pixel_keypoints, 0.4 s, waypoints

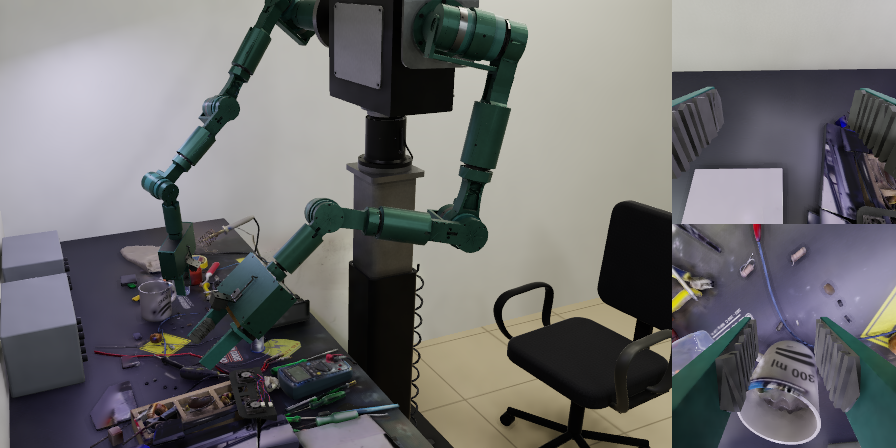R -420 172 1851, 1 85 53, -13 52 -84, 36. L -218 202 1105, -69 72 -7, -40 -31 86, 80. Base. Camera 900, 0 -94 -34

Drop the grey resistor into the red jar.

R340542498352585499347600505 L419605500 B500500500
